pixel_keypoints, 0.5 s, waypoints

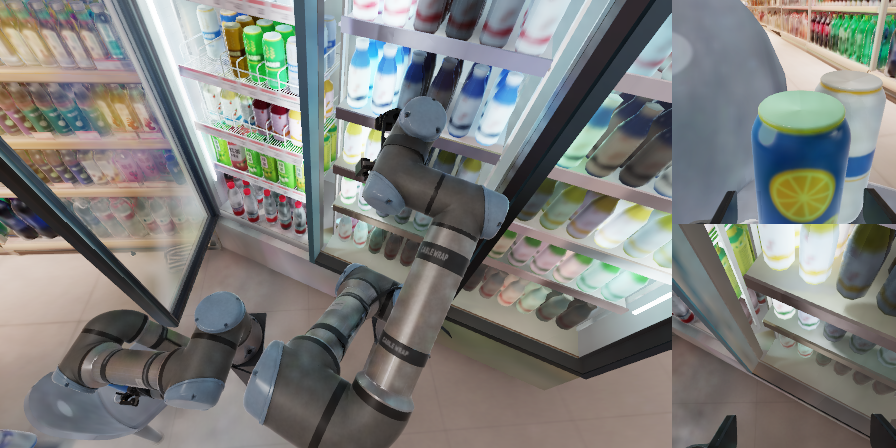R 119 -121 819, -8 17 98, 100 -1 9, 88. L -772 572 1148, -94 5 34, 19 -77 61, 85. Camera 1666, 3 -62 -78

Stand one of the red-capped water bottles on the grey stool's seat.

L284715349288678397258727389
